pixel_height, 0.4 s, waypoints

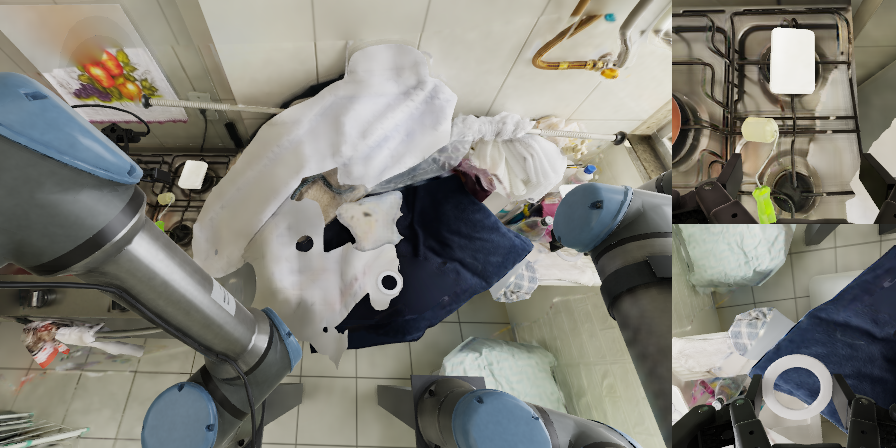R 453 537 228, 1 100 7, -99 0 14, 57. L -535 691 507, 1 93 37, 100 0 -3, 88. Camera 901, -1 88 47, 100 1 0

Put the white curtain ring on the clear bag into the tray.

R602275373502502499489 L155182210500500500500
